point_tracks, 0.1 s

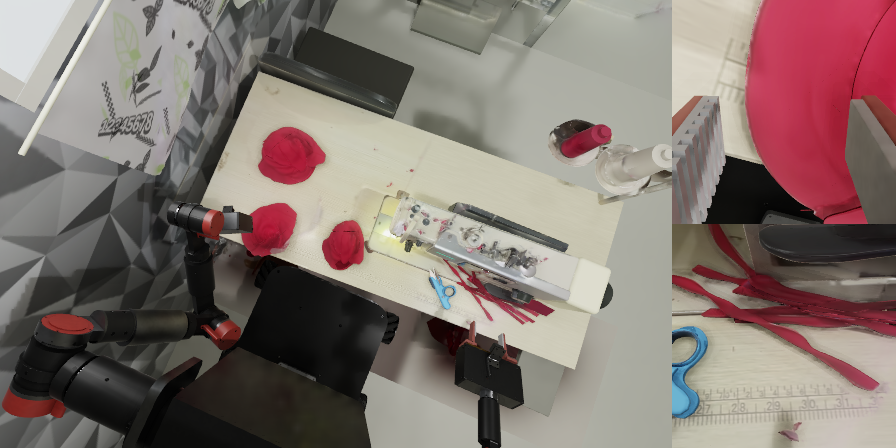R 385 278 876, 30 -63 72, 92 38 -4, 70. L -279 14 992, 15 12 98, 99 -5 -14, 34. Camera 1044, 0 -13 -99
0: (488.1, 377.9, 0.790)
1: (470.6, 326.0, 0.878)
2: (503.9, 340.1, 0.874)
10: (219.3, 223.8, 0.875)
11: (248.2, 228.3, 0.989)
12: (230.5, 229.2, 0.996)

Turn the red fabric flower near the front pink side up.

0: (488.1, 377.9, 0.790)
1: (470.6, 326.0, 0.878)
2: (503.8, 340.1, 0.874)
10: (219.7, 224.1, 0.881)
11: (248.1, 228.5, 0.995)
12: (230.8, 229.4, 1.002)
